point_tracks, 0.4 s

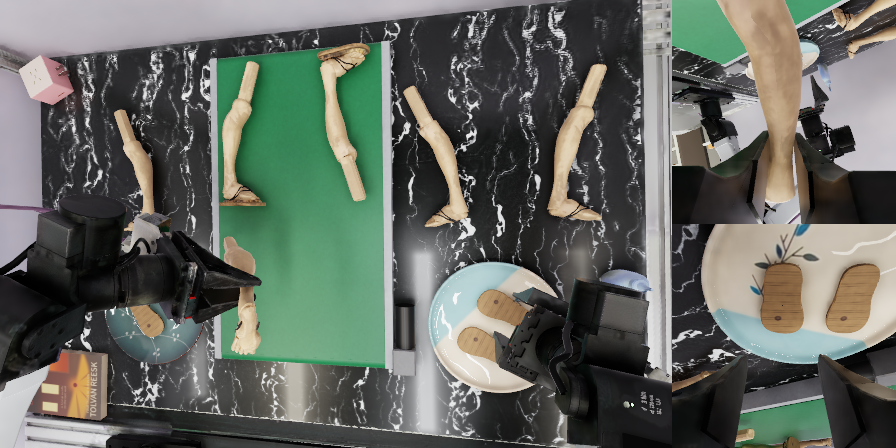R 255 136 584, 19 -1 98, -40 91 9, 58. L -116 79 519, 73 -1 69, 32 -88 -36, 20. Camera 705, -20 1 -98
0: (539.5, 343.8, 0.466)
1: (526.8, 294.4, 0.580)
2: (502.8, 343.3, 0.587)
10: (146.0, 299.5, 0.437)
11: (248.7, 273.1, 0.512)
12: (241.0, 299.3, 0.526)

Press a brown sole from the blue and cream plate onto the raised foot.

0: (540.2, 342.5, 0.481)
1: (528.4, 294.0, 0.594)
2: (505.3, 341.3, 0.602)
10: (145.8, 299.4, 0.437)
11: (246.5, 279.7, 0.516)
12: (242.7, 292.6, 0.523)
